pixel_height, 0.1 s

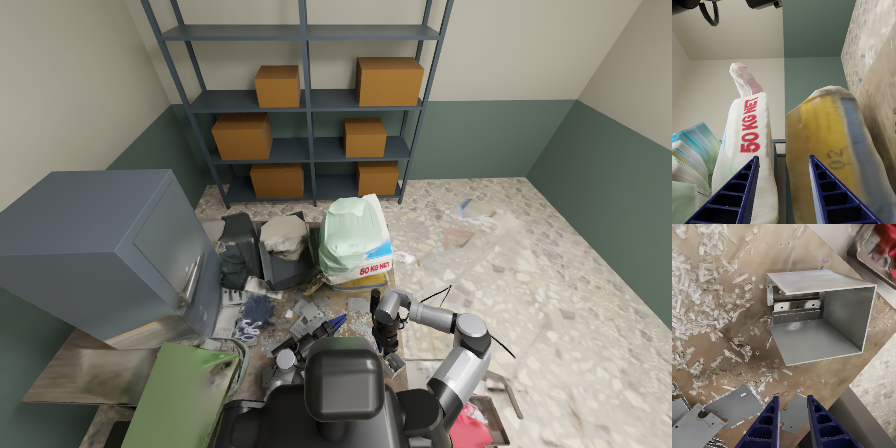R 201 1116 335, 7 97 -23, 57 -23 -79, 21. L 45 1050 452, 82 0 57, 0 100 0, 38. Camera 1253, 1 72 69, 100 -1 0

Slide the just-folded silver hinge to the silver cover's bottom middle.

R389356120507501515479 L345318204500500500501
